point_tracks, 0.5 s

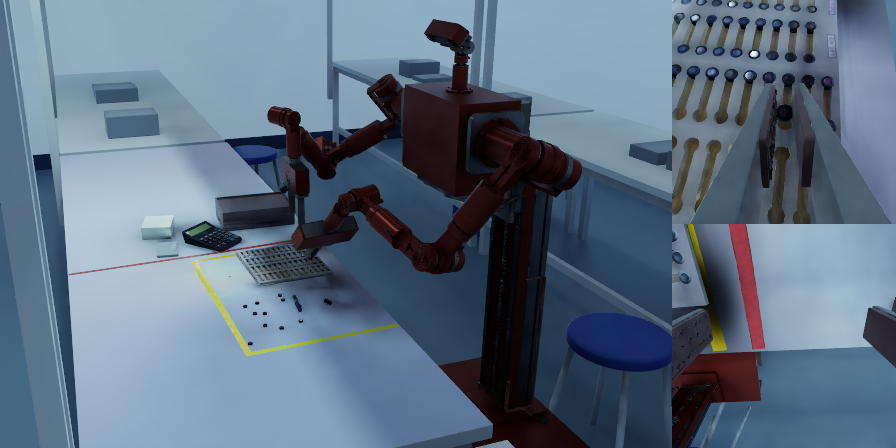R -122 -29 2317, 2 93 37, -32 -35 88, 94. L -73 83 2104, -33 45 83, 89 -16 43, 9. Camera 839, 0 -94 -34
0: (295.1, 177.8, 2.272)
1: (301.9, 221.0, 2.267)
2: (291.7, 208.5, 2.367)
10: (323.6, 234.9, 2.004)
11: (314.8, 252.5, 2.110)
12: (305.5, 254.3, 2.098)

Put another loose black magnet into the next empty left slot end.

0: (295.0, 177.7, 2.272)
1: (301.9, 220.9, 2.267)
2: (291.6, 208.5, 2.367)
10: (323.3, 235.7, 2.007)
11: (313.8, 253.6, 2.111)
12: (306.7, 255.0, 2.102)
